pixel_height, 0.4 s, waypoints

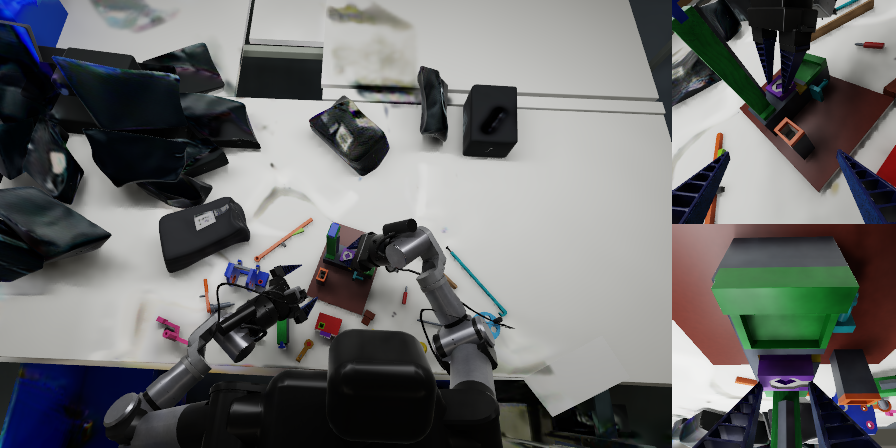R 57 1223 394, -47 87 17, -33 0 -94, 44. L -61 1180 297, 67 45 58, 45 38 -81, 103. Camera 1298, 2 93 38, 100 -2 0

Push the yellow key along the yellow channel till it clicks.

R349255083500500500515 L307283118500500500500
